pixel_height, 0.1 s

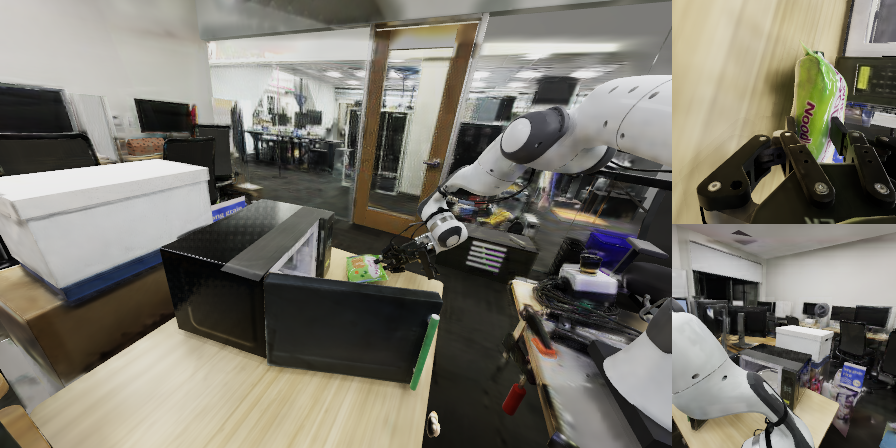R 211 517 810, -87 49 -7, -49 -87 -3, 39. Camera 561, 3 40 92, 100 -8 0

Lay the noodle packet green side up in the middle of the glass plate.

R382260074501498503462
